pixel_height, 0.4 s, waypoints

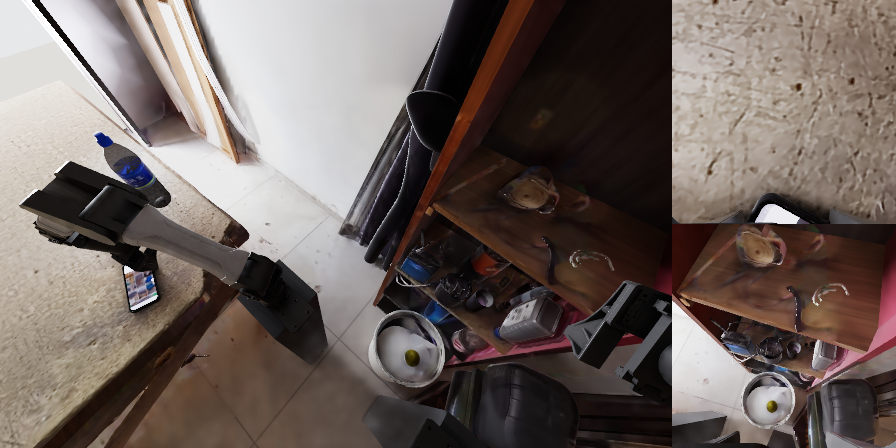R 346 366 39, 30 74 61, 89 1 -45, 74. L -575 715 311, 17 94 29, 87 -1 -48, 74. Camera 729, 0 85 53, 100 0 0

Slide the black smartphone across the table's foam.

R605349363500500500500 L128290019491488502499
